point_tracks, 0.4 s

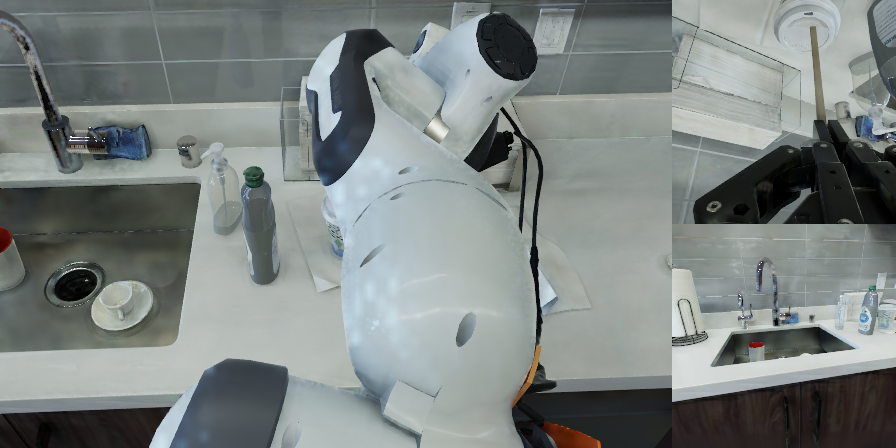R 53 -121 896, -31 12 94, -86 39 -33, 6. Camera 862, 0 -70 -72
0: (408.0, 114.6, 0.783)
1: (380.9, 135.8, 0.900)
2: (365.2, 142.1, 0.892)

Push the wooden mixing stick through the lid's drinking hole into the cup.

0: (418.7, 132.7, 0.805)
1: (381.7, 144.1, 0.919)
2: (370.2, 148.7, 0.911)
